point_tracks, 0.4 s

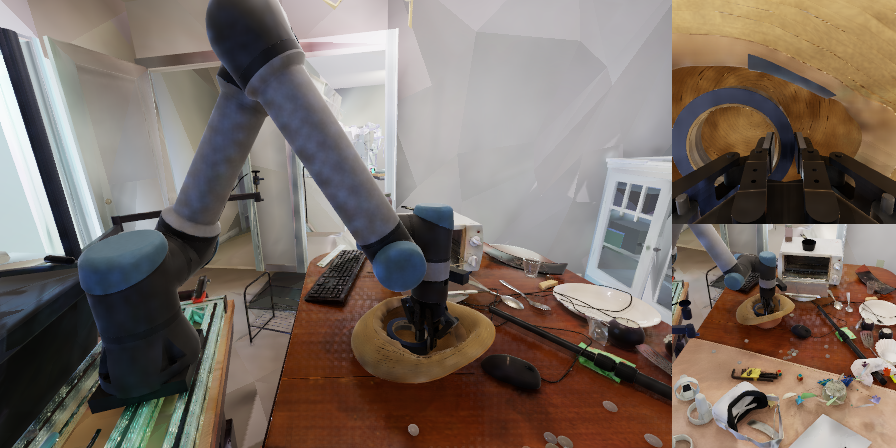R 201 258 605, 1 98 22, 61 16 -78, 19. Camera 492, -5 -96 -27
0: (429.1, 289.7, 0.579)
1: (418.5, 335.2, 0.620)
2: (433.5, 343.7, 0.590)

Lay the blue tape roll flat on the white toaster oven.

0: (429.5, 272.9, 0.578)
1: (422.3, 321.3, 0.612)
2: (430.2, 325.4, 0.596)
